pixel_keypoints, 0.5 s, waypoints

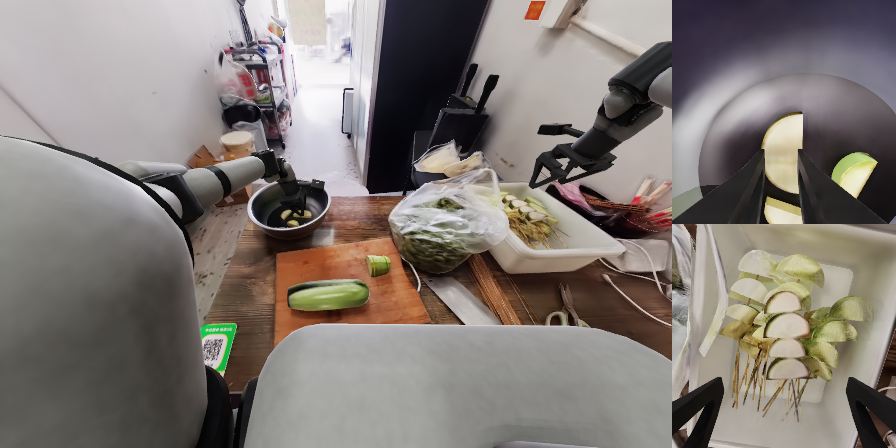R 542 -107 517, -4 57 82, 98 -16 15, 89. L -121 -46 720, 24 70 68, -7 71 -70, 24. Base. Camera 500, 0 -70 -71

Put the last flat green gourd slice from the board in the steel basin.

R762373504692441501730433503 L453439500464489491467473507 B500500500
